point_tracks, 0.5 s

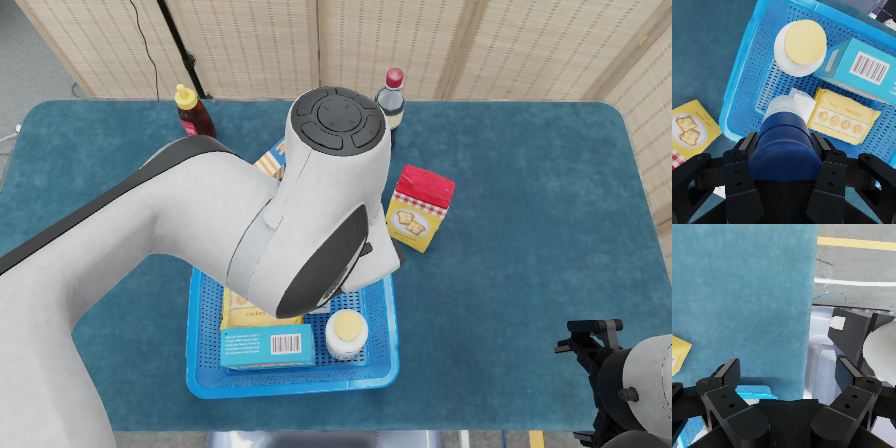R 276 194 501, -2 36 93, 6 93 -36, 85. L -2 47 615, -1 37 93, -90 39 -17, 47. Camera 855, 1 -36 -93
0: (645.6, 391.2, 0.389)
1: (563.2, 344.3, 0.520)
2: (586.1, 441.4, 0.482)
10: (335.5, 225.6, 0.503)
11: (313.0, 266.6, 0.609)
12: (355.5, 247.5, 0.620)

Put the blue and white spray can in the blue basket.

0: (645.4, 391.4, 0.389)
1: (563.1, 344.4, 0.520)
2: (586.0, 441.5, 0.483)
10: (362.9, 245.9, 0.545)
11: (349.3, 275.0, 0.655)
12: (365.1, 267.7, 0.659)
